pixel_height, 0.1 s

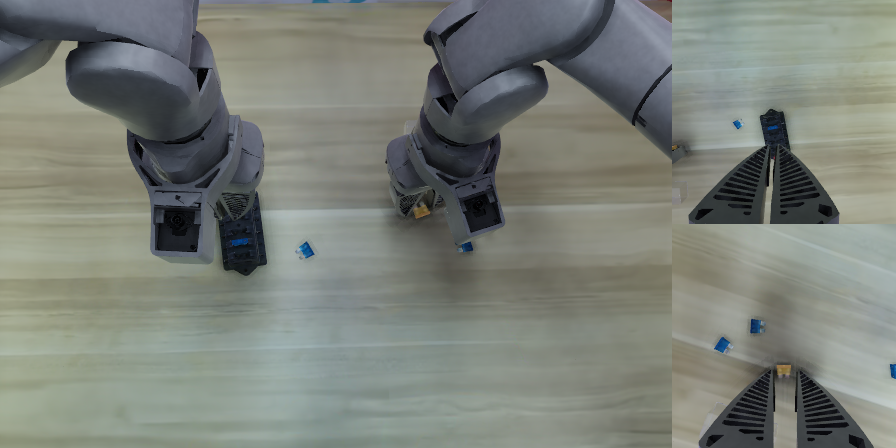R 116 771 238, -1 100 -1, -94 -1 -33, 28. L -104 665 198, 1 100 0, -100 1 4, 7. Base. Camera 786, 2 96 26, 100 -2 0

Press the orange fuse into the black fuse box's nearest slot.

R419202015500500500502 L227208121500500500499 B500500500
